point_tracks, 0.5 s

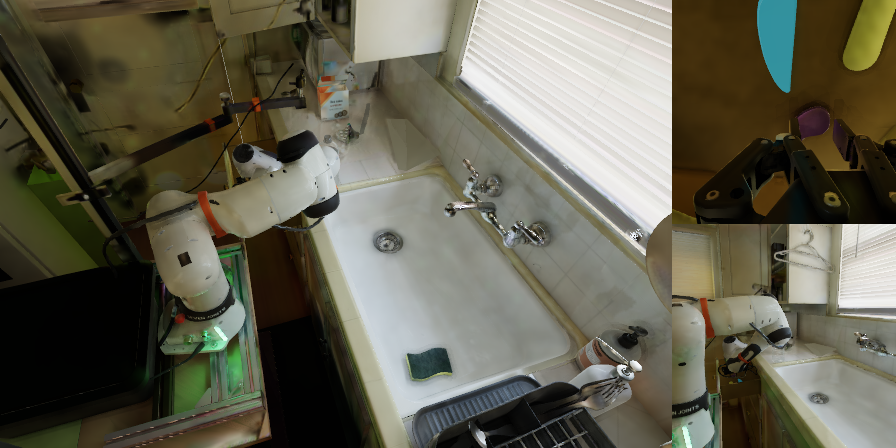R -335 -171 1472, -10 18 98, -95 27 -14, 33. Camera 1008, 0 -67 -74
0: (252.3, 174.2, 1.355)
1: (262.4, 181.6, 1.476)
2: (250.0, 184.8, 1.468)

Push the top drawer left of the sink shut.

0: (255.0, 170.6, 1.292)
1: (262.8, 180.1, 1.414)
2: (249.0, 182.4, 1.401)
